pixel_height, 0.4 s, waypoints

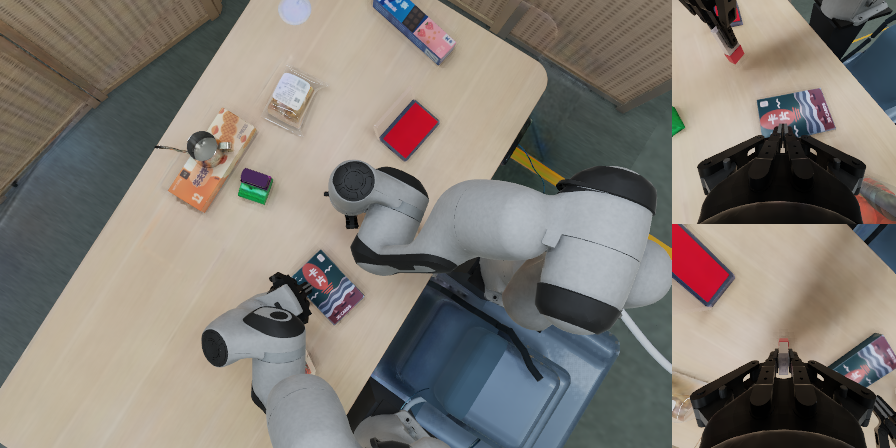R 42 1383 123, 1 100 -2, 5 -2 -100, 14. L -57 1401 -68, 45 85 27, 52 0 -86, 1. Camera 1462, 1 100 5, 100 -1 0

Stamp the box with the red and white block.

R375173092502498501486 L302284044509490485499
